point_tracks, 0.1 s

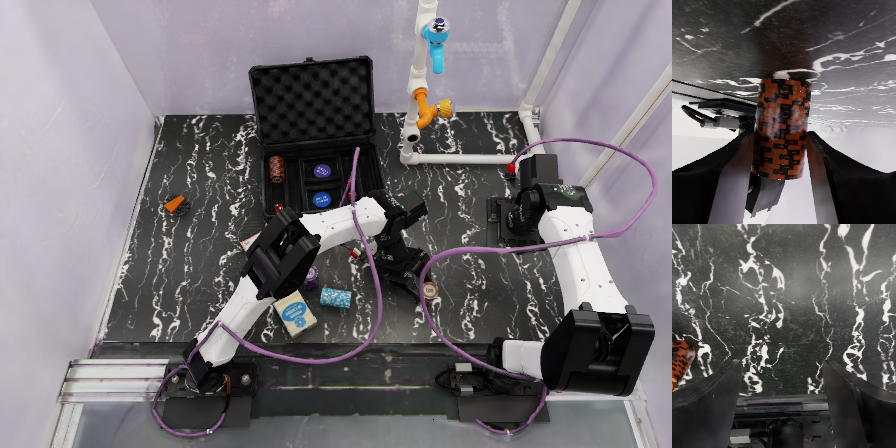R 358 48 908, 5 20 98, 100 7 -6, 61. L 191 147 964, 38 78 50, 63 -61 48, 41. Camera 954, -2 -51 -86
0: (526.7, 237.0, 0.791)
1: (485.2, 245.1, 0.911)
2: (524.1, 247.8, 0.906)
10: (404.9, 249.3, 0.904)
11: (427.9, 280.2, 0.978)
12: (413.4, 298.5, 0.949)

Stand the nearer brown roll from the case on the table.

0: (526.7, 236.9, 0.791)
1: (485.0, 244.9, 0.911)
2: (524.4, 247.6, 0.906)
10: (404.6, 249.8, 0.904)
11: (422.4, 286.3, 0.970)
12: (417.5, 292.5, 0.960)
